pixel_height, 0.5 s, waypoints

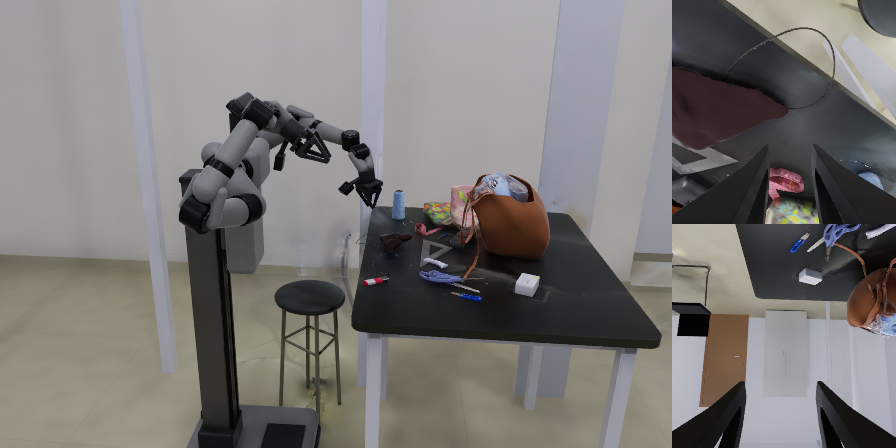R -27 373 1538, 79 61 -7, 7 2 100, 44. L 123 657 2005, 15 99 8, -50 0 87, 26. Base. Camera 796, 0 34 94, 100 0 0

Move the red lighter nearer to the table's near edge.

R326157423500500500501 L371204139500500500499 B525504500
